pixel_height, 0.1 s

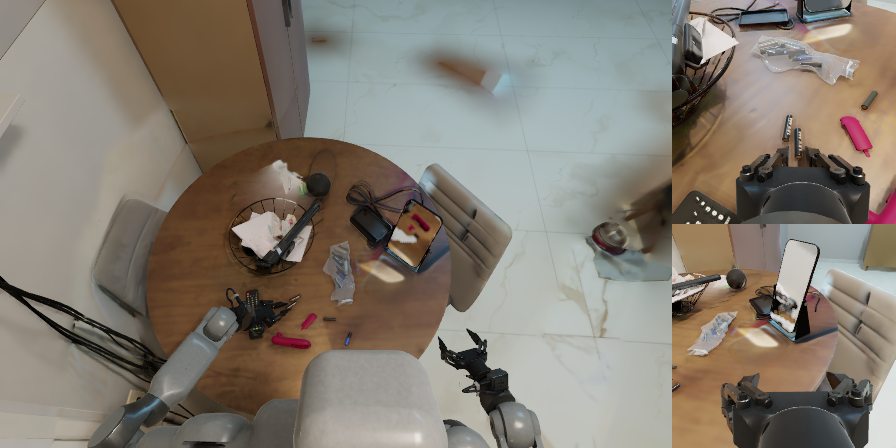R 318 1146 278, -21 56 80, 97 0 25, 89. L -201 1315 415, 59 69 42, 58 1 -81, 24. Camera 1325, -2 87 50, 100 2 0

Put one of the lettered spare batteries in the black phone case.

L287307010499500500501
